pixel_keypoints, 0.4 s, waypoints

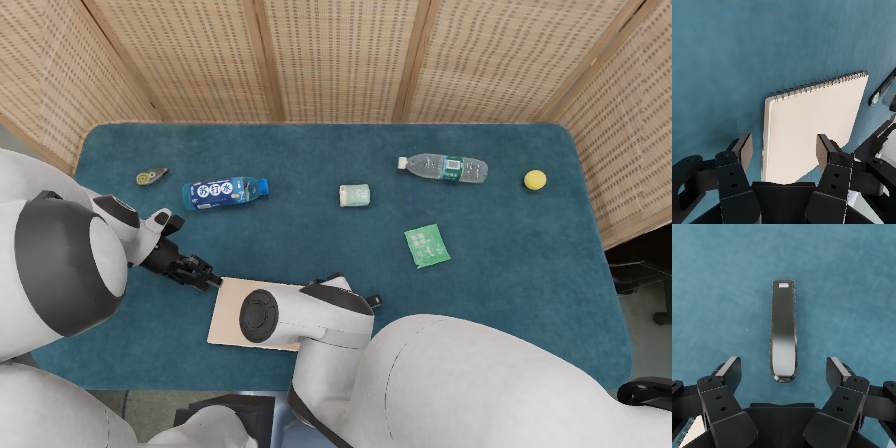R 7 192 777, 34 22 92, 38 86 -34, 72. L -295 138 840, 63 56 54, 75 -24 -62, 55. Camera 879, 0 -37 -93

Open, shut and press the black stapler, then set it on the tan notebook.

R487634535501610525514657534 L329549500384585497366592503
